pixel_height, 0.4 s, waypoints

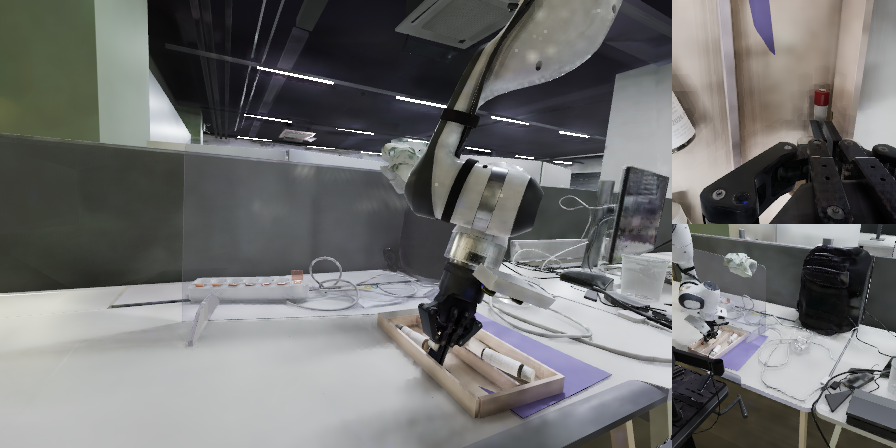R 189 270 453, -29 95 -10, -90 -31 -31, 7. Camera 290, 1 10 99, 100 -5 0

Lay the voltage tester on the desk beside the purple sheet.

R441336059500500500493
